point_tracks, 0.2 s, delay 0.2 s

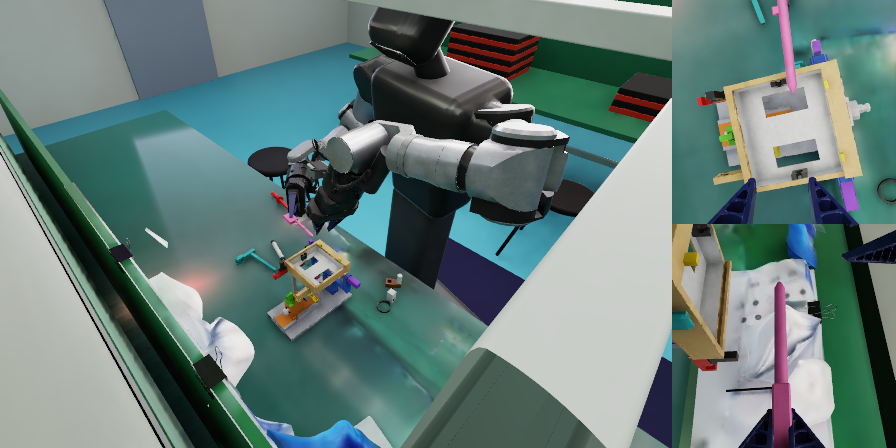R -123 -18 1011, 4 64 -76, 0 -76 -64, 10. L -31 12 867, -31 51 80, 84 -24 48, 32. Camera 871, 0 -76 -65
0: (294.0, 192.8, 1.103)
1: (292.4, 221.6, 1.021)
2: (291.6, 213.4, 1.002)
10: (338.5, 201.0, 0.771)
11: (332.2, 226.5, 0.879)
12: (313.5, 231.9, 0.854)

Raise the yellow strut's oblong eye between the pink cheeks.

0: (280.8, 201.2, 1.147)
1: (279.3, 227.1, 1.059)
2: (278.5, 221.8, 1.047)
10: (354.7, 231.0, 0.788)
11: (338.8, 248.3, 0.897)
12: (321.3, 252.2, 0.868)
